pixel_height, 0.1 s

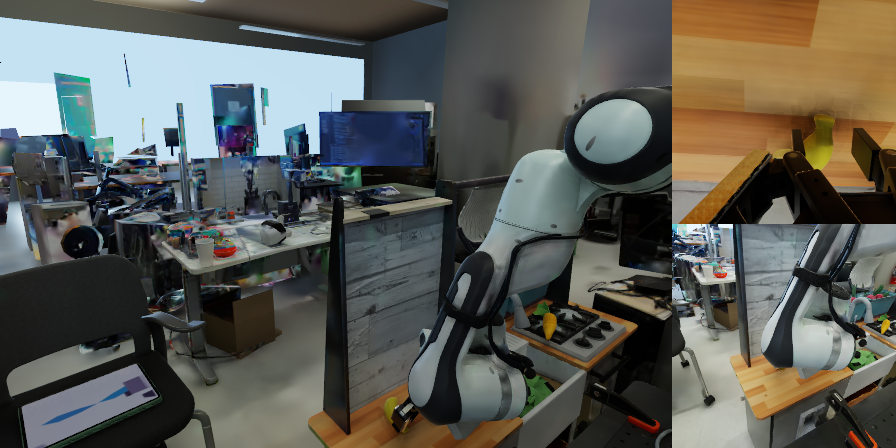R 146 605 674, -28 91 31, -73 1 -68, 38. Camera 636, 0 25 97, 100 0 0

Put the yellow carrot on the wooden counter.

R407412055500500500499
